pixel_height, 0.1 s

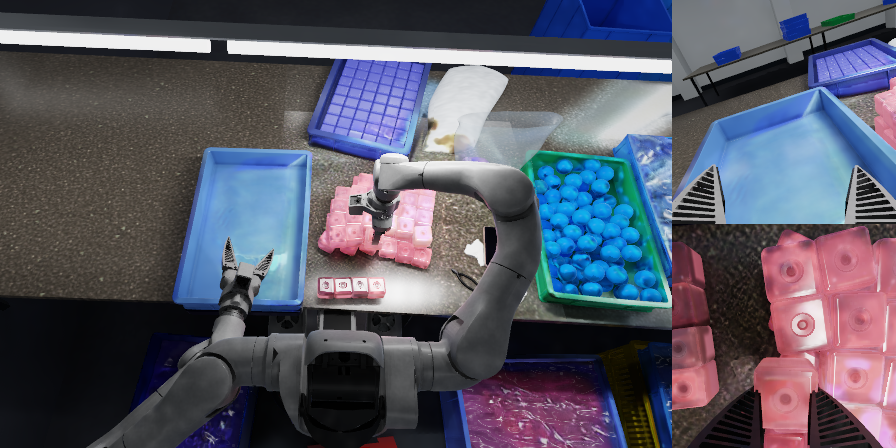R 150 1154 583, 0 100 0, 9 0 100, 44. L -226 1067 497, 3 36 93, 95 30 -14, 119. Camera 1289, 2 88 47, 100 -2 0

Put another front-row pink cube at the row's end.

R375234139500501500490
